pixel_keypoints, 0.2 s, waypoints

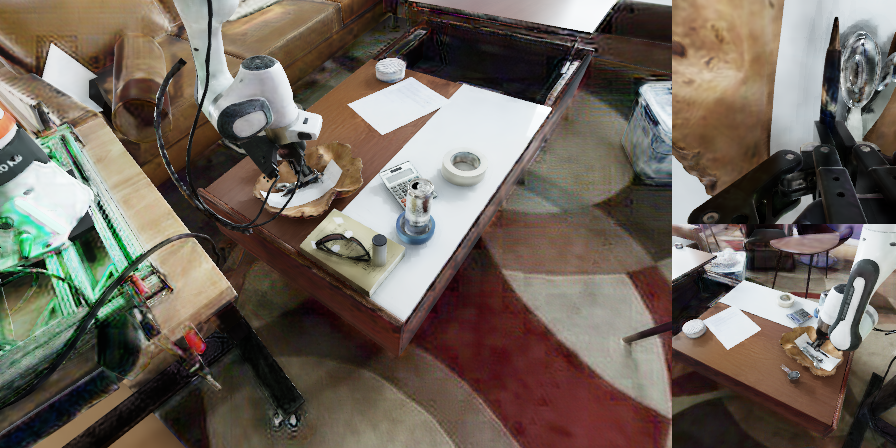R -87 -115 959, 18 58 79, -54 -61 58, 8. Camera 725, -11 -62 -78

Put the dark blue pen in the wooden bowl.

R458388509472440512469434506
